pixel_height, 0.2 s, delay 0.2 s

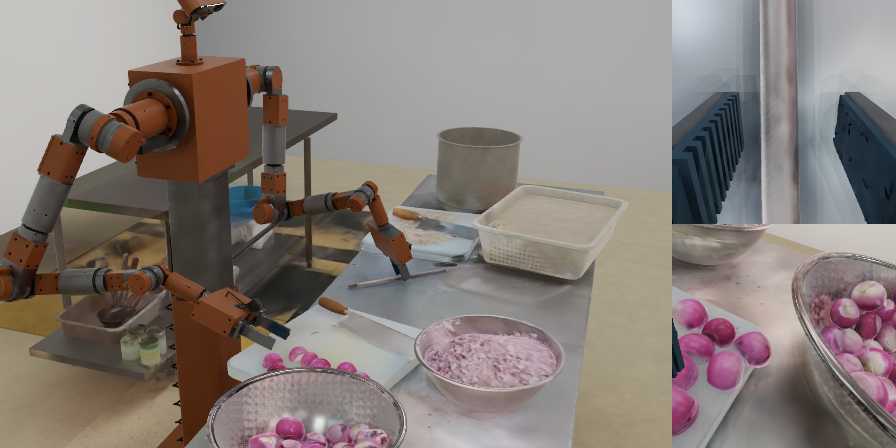R -123 762 1416, 88 34 -32, -23 -27 -93, 88. L 192 909 2079, 35 93 14, 38 0 -93, 37. Camera 933, 0 34 94, 100 0 0

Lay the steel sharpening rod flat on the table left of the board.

R276336173500500500500 L402275017500499500499
